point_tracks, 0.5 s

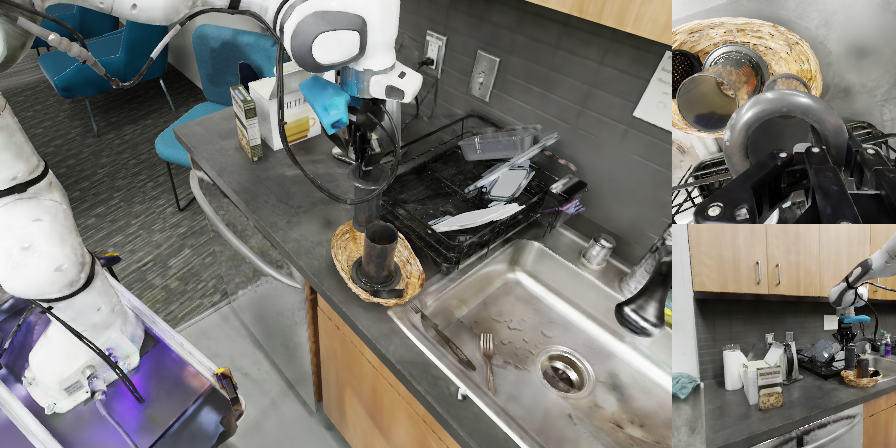R 51 -106 854, 0 72 70, -34 -66 67, 19. Camera 851, 0 -71 -70
0: (365.1, 113.2, 0.770)
1: (366.4, 174.7, 0.841)
2: (358.8, 163.2, 0.867)

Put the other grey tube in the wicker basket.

0: (362.8, 132.1, 0.793)
1: (362.5, 187.4, 0.871)
2: (358.7, 181.3, 0.884)
